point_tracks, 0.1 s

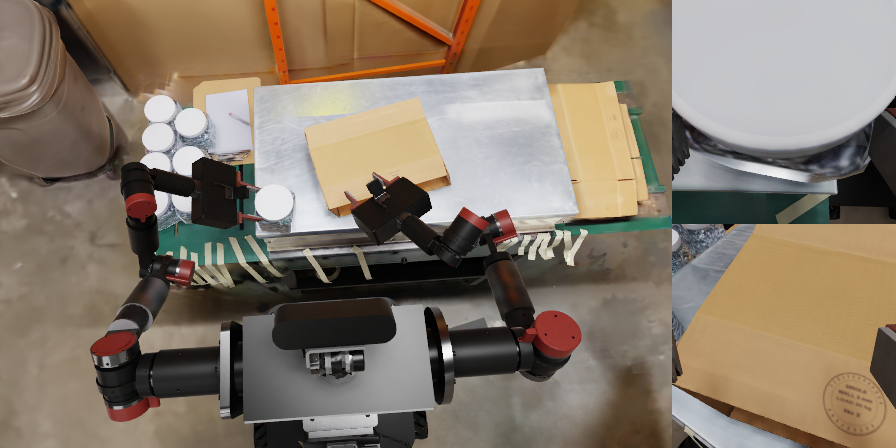R 61 -84 1034, -47 -48 74, 82 -55 16, 70. L -193 -48 1090, 66 17 73, 9 95 -29, 67. Camera 1303, 0 -30 -96
0: (392.9, 211.4, 0.945)
1: (346.9, 197.9, 1.027)
2: (379.0, 176.5, 1.041)
10: (212.3, 193.4, 1.002)
11: (256.1, 221.4, 1.077)
12: (254.8, 187.3, 1.103)

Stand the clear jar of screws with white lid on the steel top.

0: (375.6, 215.3, 0.940)
1: (330.2, 202.1, 1.021)
2: (362.2, 179.8, 1.036)
10: (211.5, 194.3, 1.006)
11: (255.6, 218.8, 1.082)
12: (254.6, 191.5, 1.103)
